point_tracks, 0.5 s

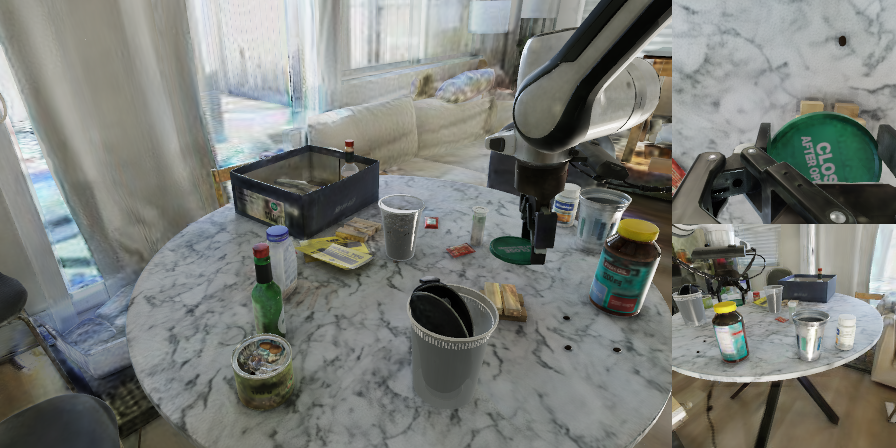R 338 45 743, 11 89 44, -19 45 -87, 79. Camera 499, -3 -89 -45
0: (539.2, 185.3, 0.690)
1: (526.9, 236.4, 0.786)
2: (538.7, 265.7, 0.700)

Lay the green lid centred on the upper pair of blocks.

0: (526.5, 218.1, 0.694)
1: (521.5, 272.4, 0.768)
2: (521.9, 290.9, 0.719)
